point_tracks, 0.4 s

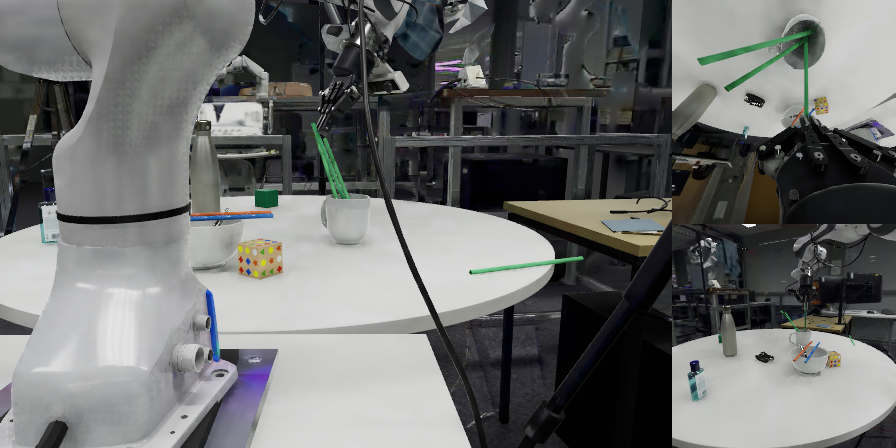R -28 -187 1088, -45 89 -9, 50 16 -85, 8. Camera 262, 0 -98 -19
0: (349.2, 75.5, 1.098)
1: (318.5, 128.4, 1.099)
2: (325.2, 128.6, 1.076)

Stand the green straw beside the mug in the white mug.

0: (349.3, 75.5, 1.098)
1: (316.3, 128.3, 1.107)
2: (327.6, 128.7, 1.068)
